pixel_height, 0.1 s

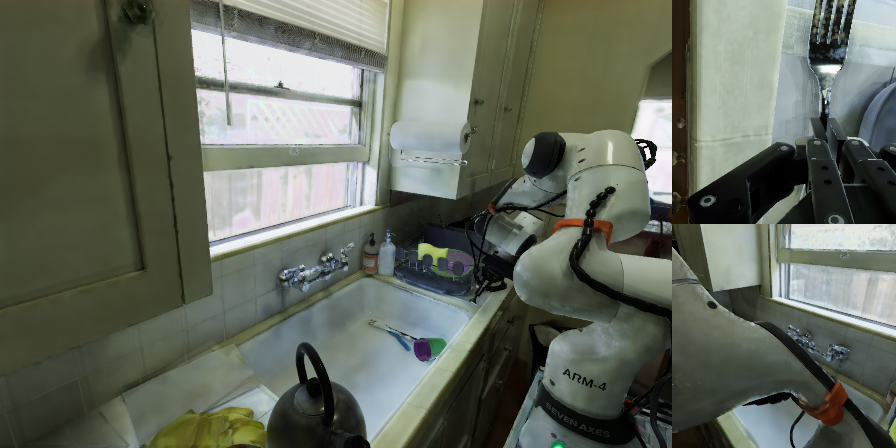R 559 579 1108, -31 93 19, -78 -36 50, 9. Camera 609, 1 28 96, 100 -3 0

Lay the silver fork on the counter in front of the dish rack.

R479294026498496498514
